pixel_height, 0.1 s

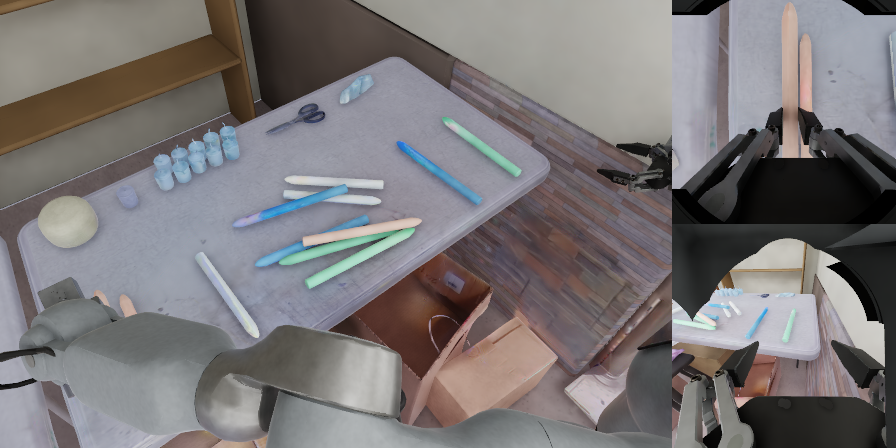R 556 690 704, -72 27 64, 67 2 74, 98. L -376 774 326, -23 91 35, 83 0 56, 21. Camera 834, -1 79 61, 100 1 0

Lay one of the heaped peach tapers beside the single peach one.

L127357033500500500479
